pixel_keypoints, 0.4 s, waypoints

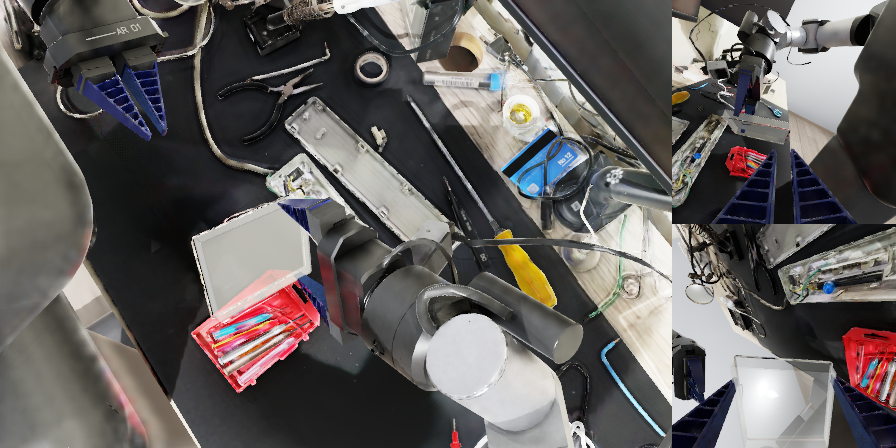R -42 19 833, -55 -41 73, 15 81 56, 93. L -177 -94 775, 57 80 -21, -71 35 -61, 16. Camera 951, 0 -25 -97

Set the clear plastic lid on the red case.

R489591488435522546467608491 L256218500300364498336347502
